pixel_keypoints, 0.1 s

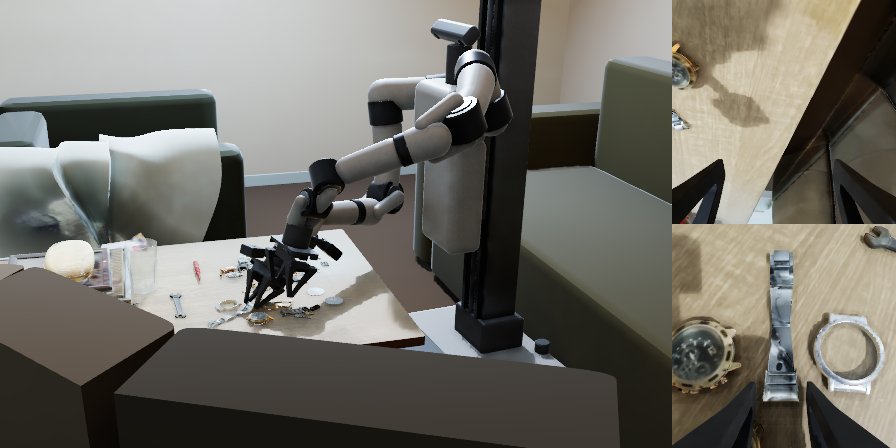R -191 179 1844, -50 83 -24, -72 -25 65, 32. L -109 127 1653, -27 94 18, 51 30 -81, 69. Camera 819, 0 -94 -34

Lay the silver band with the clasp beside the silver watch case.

R445548500427618499410607501 L463510500459605498437579501
